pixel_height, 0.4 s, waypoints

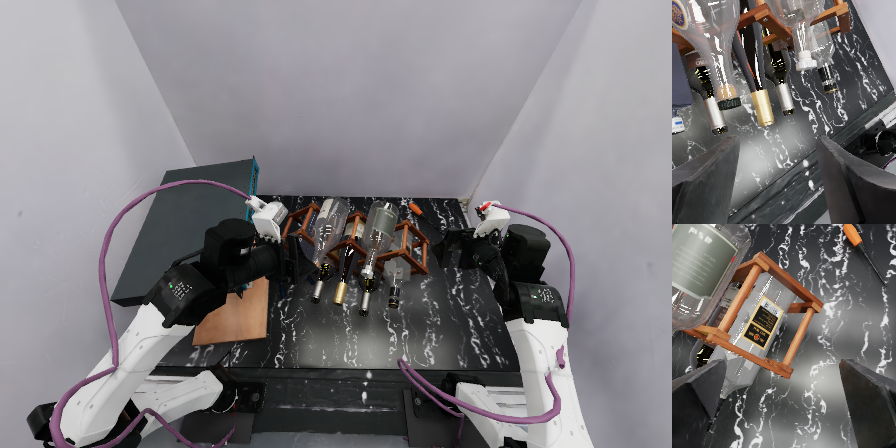R 311 553 384, -22 41 89, 98 8 20, 88. L -63 523 310, 63 45 63, 78 -44 -45, 58. Camera 875, 2 78 63, 100 -3 0

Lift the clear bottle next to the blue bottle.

R437239357559453452500 L314255261517467531499
